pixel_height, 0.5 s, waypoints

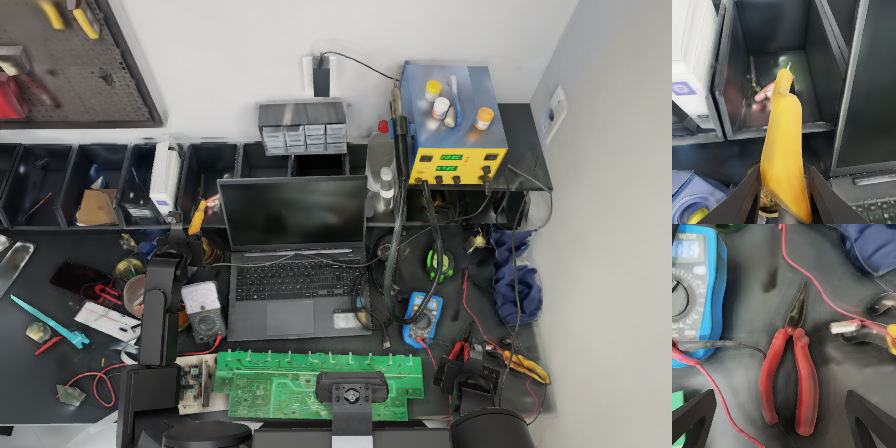R 284 1103 250, 14 76 63, 97 2 -23, 83. L -349 1025 542, 7 57 82, 100 0 -9, 29. Camera 1180, 0 87 49, 100 0 0

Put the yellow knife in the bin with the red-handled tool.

R462365063499499499501 L195230145500500500483
